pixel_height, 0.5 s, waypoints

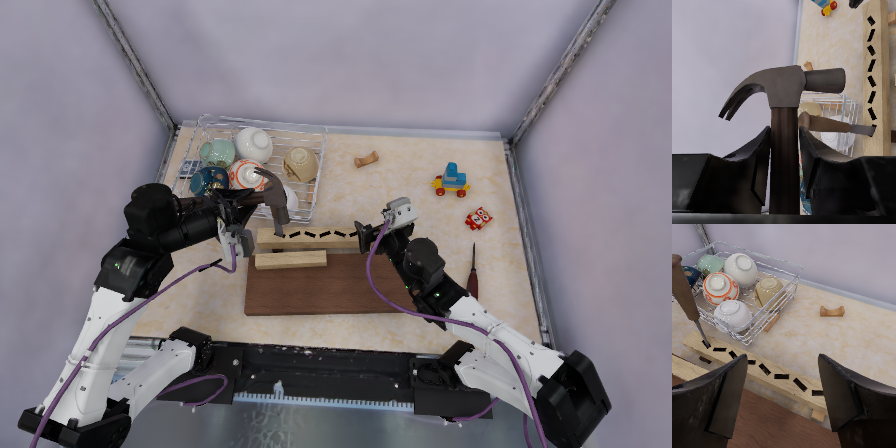R 84 744 396, -43 9 90, 90 1 43, 71. L -168 624 372, 82 27 51, 8 83 -56, 27. Camera 987, 0 89 46, 100 0 0

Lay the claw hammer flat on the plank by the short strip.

R397216263506480497499 L300248243416501492473
